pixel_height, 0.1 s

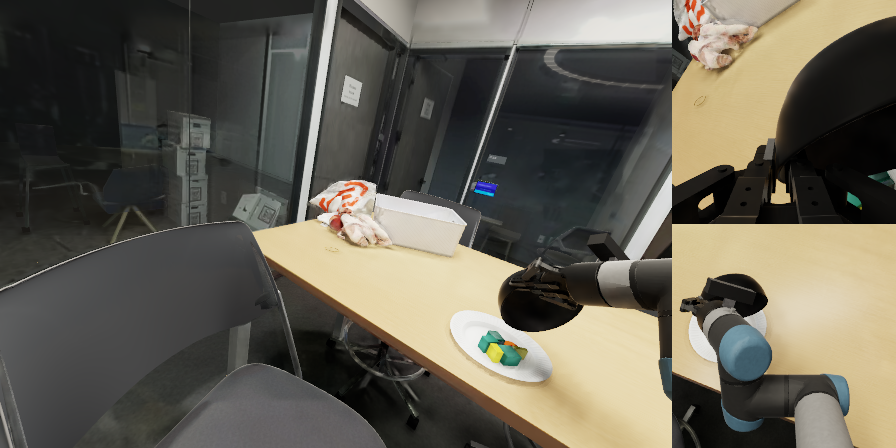R 455 243 517, -25 54 80, 81 57 -13, 6. Camera 442, 6 33 94, 98 -18 0

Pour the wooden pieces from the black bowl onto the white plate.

R546279217458503505494
